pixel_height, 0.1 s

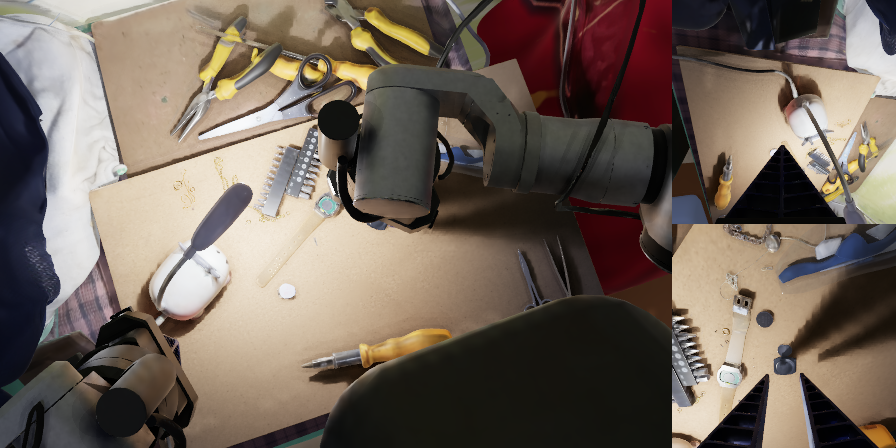R 50 1005 168, 0 100 0, 92 0 -40, 33. L -171 912 14, 0 97 25, -48 -22 85, 0. Camera 1033, 0 99 15, 100 0 0

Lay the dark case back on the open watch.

R379216020500501500501 L171346121500500500500
